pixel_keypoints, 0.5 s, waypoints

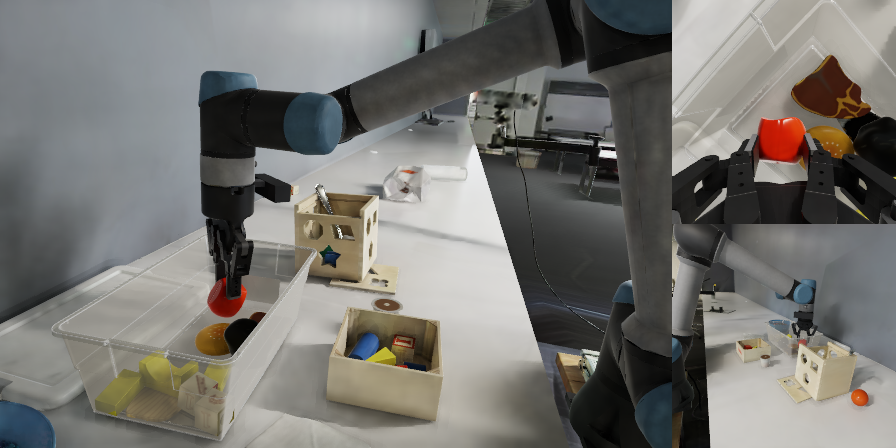R -165 88 675, -7 96 29, 55 28 -79, 37. Camera 361, 7 -95 -29

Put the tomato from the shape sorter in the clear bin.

R393478503385577512402605492
